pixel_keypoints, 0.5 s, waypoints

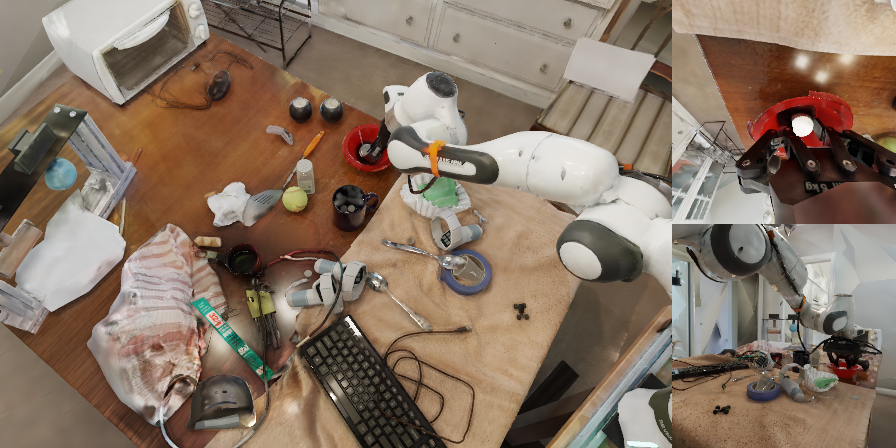R 94 -196 1254, -35 25 90, -51 76 -41, 41. Camera 1046, 0 -46 -89

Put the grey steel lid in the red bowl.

R556363501538386496533397507
